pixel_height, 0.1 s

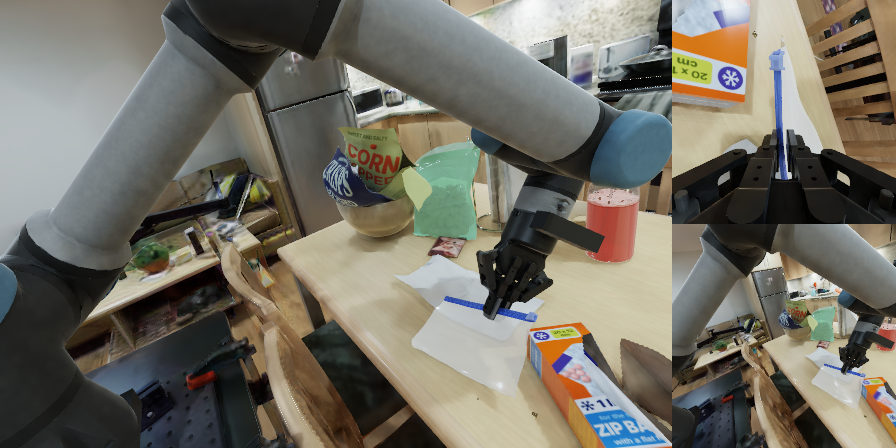R 167 384 440, -58 76 -29, -80 -60 1, 7. Camera 457, -10 38 92, 97 24 0

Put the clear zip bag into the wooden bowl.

R493294103500500500493
